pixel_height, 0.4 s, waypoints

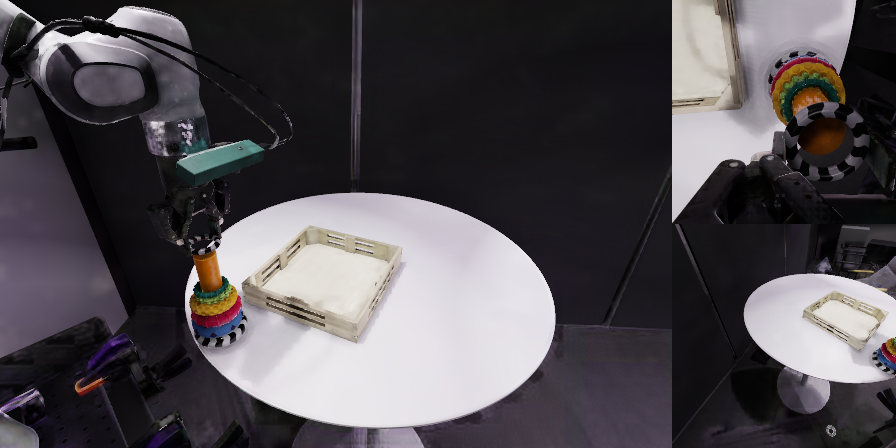R -239 314 507, -1 100 -1, -52 -1 -85, 62. Camera 528, 0 48 88, 100 1 0

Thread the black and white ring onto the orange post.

R207256182500500500479
